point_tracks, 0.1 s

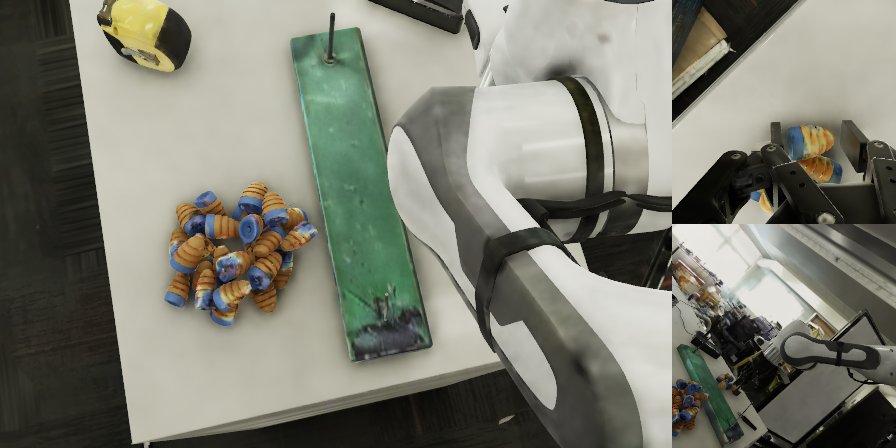R 152 -54 720, 0 26 96, -48 85 -23, 48. Camera 700, 0 -26 -97
0: (519.2, 120.6, 0.604)
1: (504.6, 140.7, 0.728)
2: (475.0, 198.4, 0.712)

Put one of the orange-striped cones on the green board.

0: (518.0, 119.4, 0.609)
1: (495.2, 156.5, 0.728)
2: (483.4, 179.5, 0.722)
